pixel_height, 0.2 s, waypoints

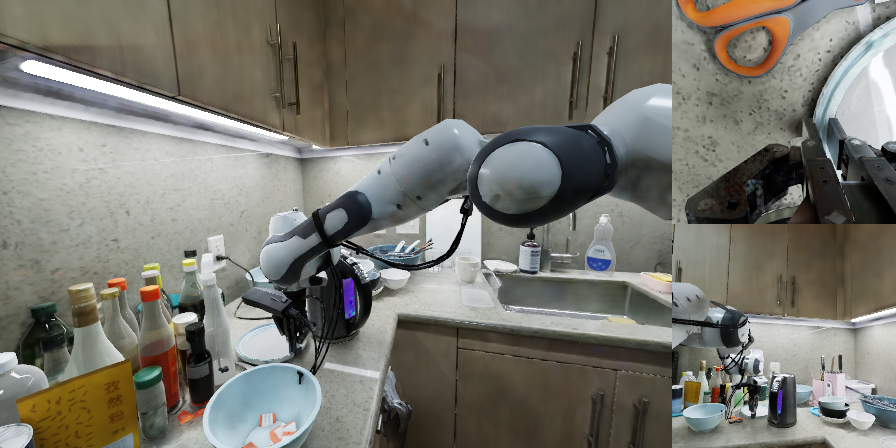R -118 407 628, 0 100 0, -81 0 59, 12. Camera 426, -1 15 99, 100 4 0

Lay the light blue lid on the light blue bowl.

R299333073500500500488
